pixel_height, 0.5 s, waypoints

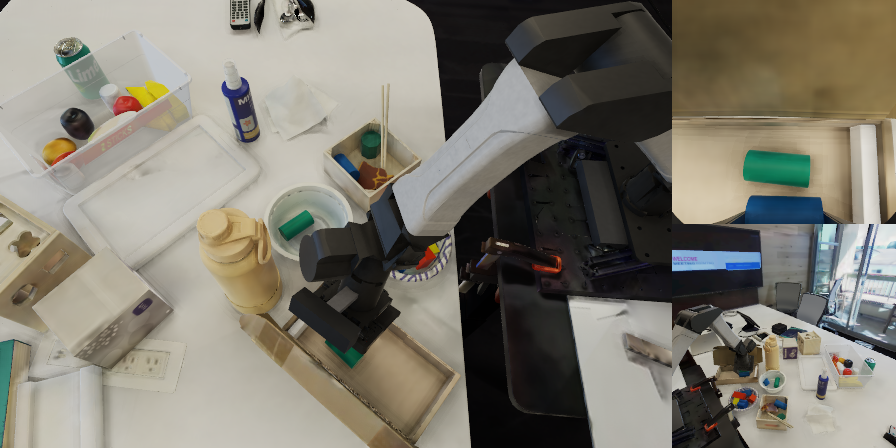R 37 679 171, -24 87 -44, -78 10 62, 58. Camera 723, 0 89 45, 100 0 0

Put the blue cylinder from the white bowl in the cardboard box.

R361322035500500499487
